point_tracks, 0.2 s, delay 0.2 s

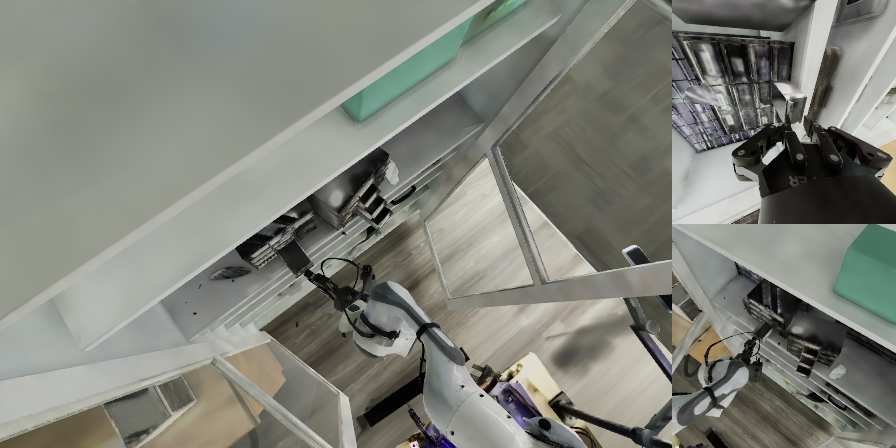R -74 154 1078, -78 -43 47, 22 50 83, 29. Camera 1124, 0 -24 -97
0: (342.8, 297.8, 1.022)
1: (308.3, 273.2, 1.058)
2: (313.0, 279.7, 1.099)

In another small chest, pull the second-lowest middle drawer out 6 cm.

0: (344.7, 299.0, 0.969)
1: (308.5, 273.6, 1.006)
2: (312.4, 279.1, 1.040)
